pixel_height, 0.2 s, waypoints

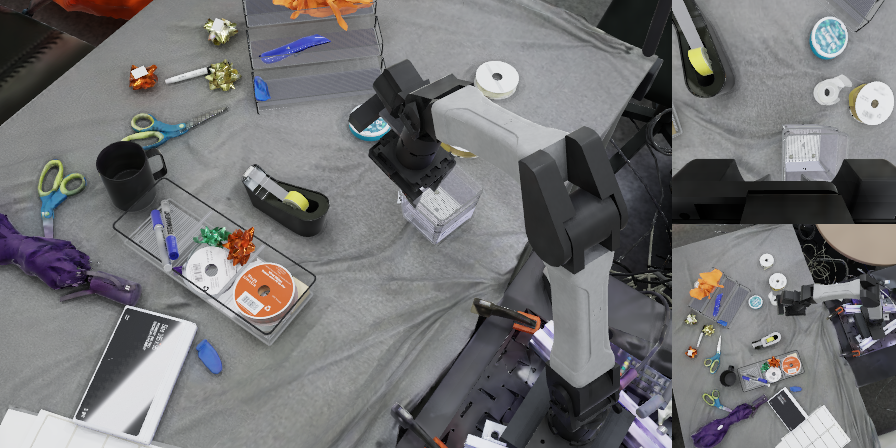R 138 1022 699, -8 96 25, 74 -11 66, 39. Camera 1151, 0 85 53, 100 0 0

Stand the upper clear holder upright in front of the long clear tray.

R421199111500502501501
